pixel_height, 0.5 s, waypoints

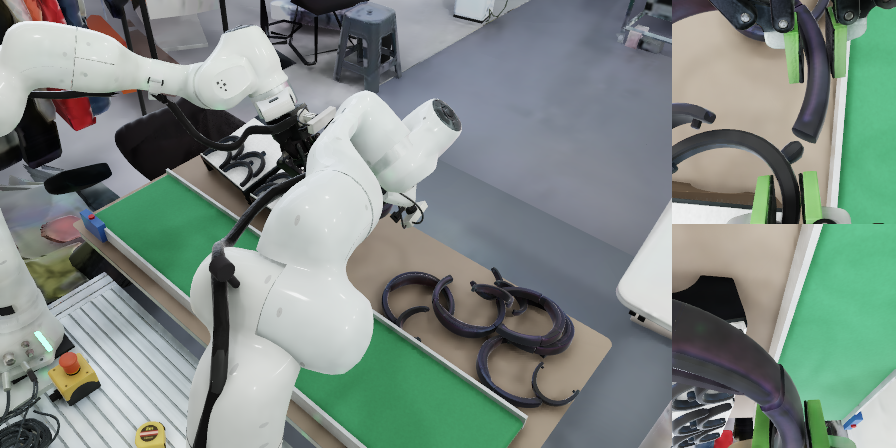R 11 820 949, -51 82 26, -51 -5 -86, 15. L -48 799 1014, 41 86 -29, -52 -4 -85, 13. Camera 1051, 0 67 74, 100 0 0

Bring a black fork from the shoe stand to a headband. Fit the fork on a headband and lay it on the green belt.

R340212218499496543485 L313184244502503457487
